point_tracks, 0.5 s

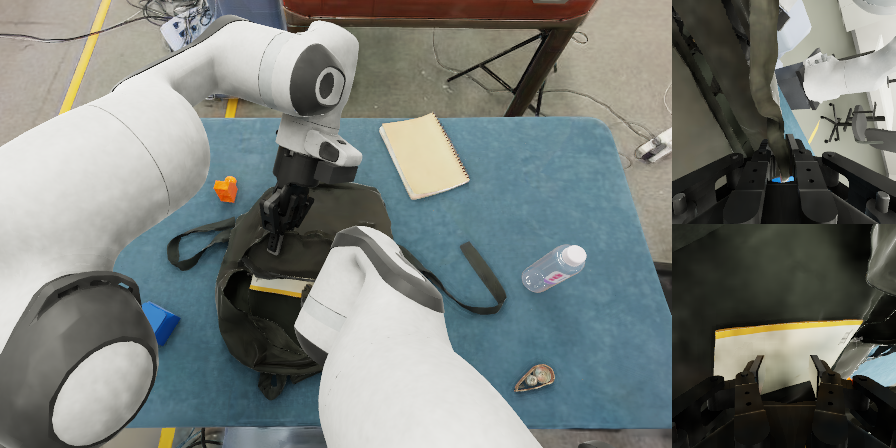R -28 131 801, -39 -13 91, -91 -5 -40, 40. L -95 29 673, -29 92 28, -43 13 -89, 9. Camera 861, -1 -39 -92
0: (347.3, 310.9, 0.691)
1: (335.7, 290.9, 0.813)
2: (307.2, 291.4, 0.789)
10: (297.2, 172.4, 0.640)
11: (273.0, 243.4, 0.660)
12: (282.9, 240.3, 0.686)

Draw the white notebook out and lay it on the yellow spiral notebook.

0: (347.3, 307.4, 0.700)
1: (339.1, 286.7, 0.822)
2: (310.4, 288.1, 0.801)
10: (298.0, 173.1, 0.638)
11: (274.6, 243.4, 0.663)
12: (281.5, 241.2, 0.681)
